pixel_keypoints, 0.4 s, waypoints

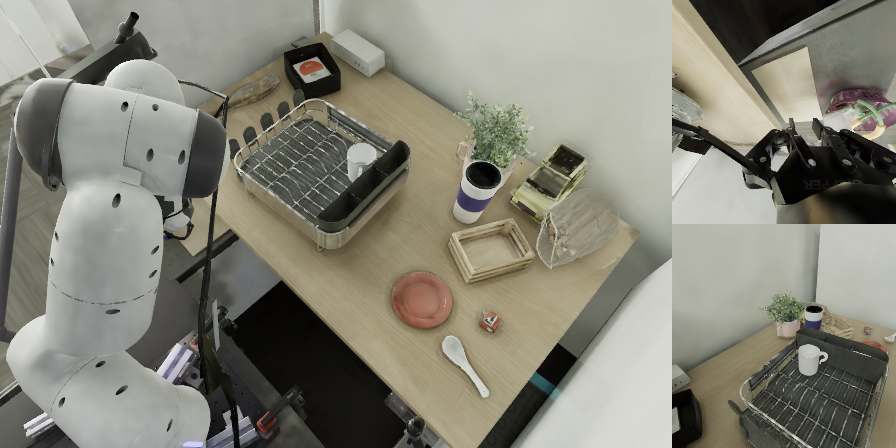R -458 -62 1134, -1 -2 100, -92 40 0, 38. Camera 1168, 0 -53 -85

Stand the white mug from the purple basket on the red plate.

R281449553306443549282456541
